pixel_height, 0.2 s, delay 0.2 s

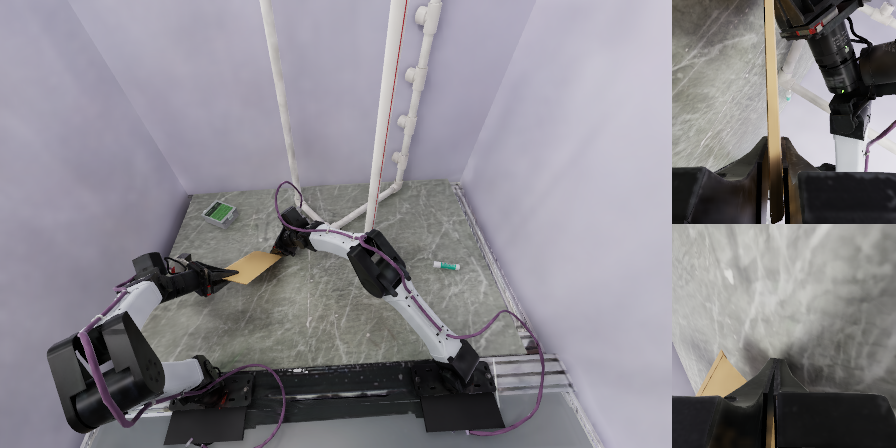R -244 796 529, -63 69 36, 70 70 -10, 0. L -315 679 373, 60 50 62, 12 -83 55, 8. Camera 809, -2 78 63, 100 3 0

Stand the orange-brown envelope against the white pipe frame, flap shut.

R273244070499499494500 L232272136505502500492
